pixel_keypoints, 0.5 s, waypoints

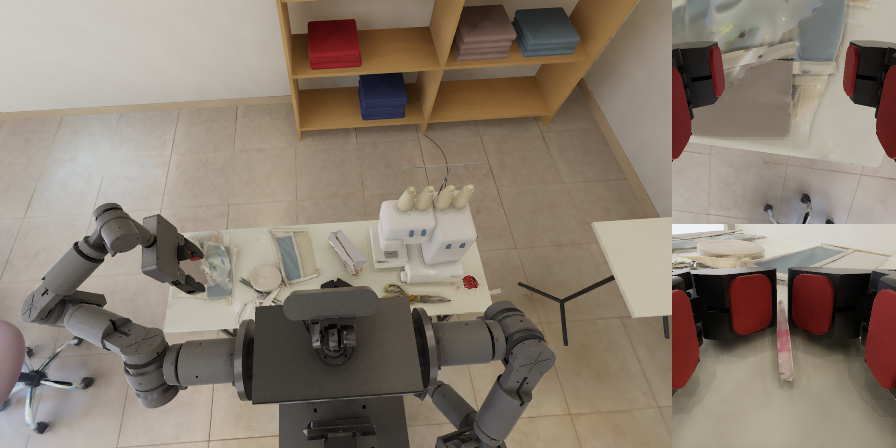R -64 241 1295, -78 -45 43, 60 -71 36, 2. L -484 170 1234, 12 43 89, 17 88 -45, 106. Camera 1280, -2 -46 -89

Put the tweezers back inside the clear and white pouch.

R510624483483598486485594483 L345555500363596502363550498
